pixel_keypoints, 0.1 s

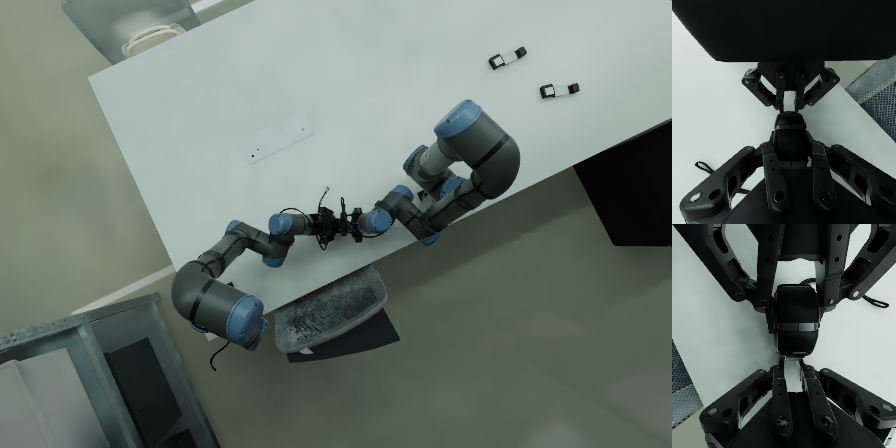R 64 8 1527, -26 5 97, -2 -100 5, 22. L 5 7 1498, 64 2 77, 2 100 -5, 45. Camera 1545, 0 -5 -100

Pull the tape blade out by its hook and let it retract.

R526501500516514500516491500 L481502500501519500501486500
